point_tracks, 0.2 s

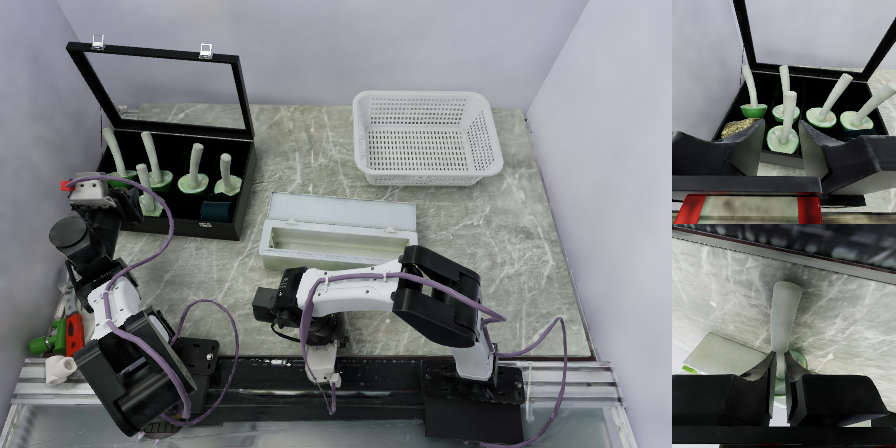R 2 183 934, 30 36 88, -95 19 25, 9. L -433 -65 900, -6 -85 53, 100 -5 3, 44. Camera 939, 2 -50 -87
0: (317.6, 299.0, 0.828)
1: (343.6, 310.4, 0.930)
2: (330.5, 312.3, 0.938)
10: (109.3, 243.6, 0.837)
11: (137.9, 191.2, 0.901)
12: (105.8, 192.5, 0.899)

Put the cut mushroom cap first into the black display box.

0: (317.5, 298.9, 0.828)
1: (343.1, 310.5, 0.931)
2: (331.0, 312.3, 0.937)
10: (109.8, 242.9, 0.835)
11: (138.9, 190.7, 0.900)
12: (106.5, 191.9, 0.898)
